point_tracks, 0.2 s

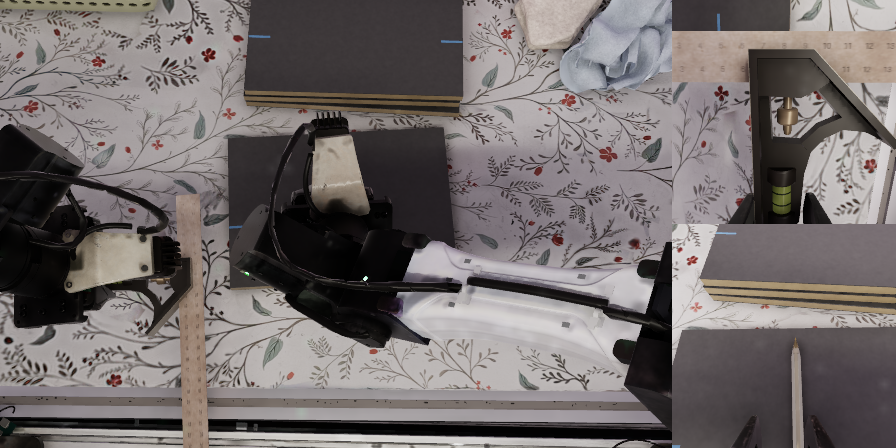R -6 -32 860, -8 -49 87, 100 -7 6, 28. L -223 51 807, 29 18 94, 7 98 -21, 26. Camera 875, -1 -30 -95
0: (340.5, 254.4, 0.756)
1: (306.4, 194.1, 0.858)
2: (353.7, 191.1, 0.861)
10: (22.8, 259.7, 0.694)
11: (103.1, 301.3, 0.802)
12: (102.5, 253.8, 0.812)

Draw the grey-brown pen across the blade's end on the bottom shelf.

0: (343.7, 260.5, 0.769)
1: (315.3, 199.1, 0.873)
2: (361.9, 196.5, 0.873)
10: (15.2, 272.5, 0.696)
11: (90.5, 309.5, 0.805)
12: (91.0, 289.1, 0.810)
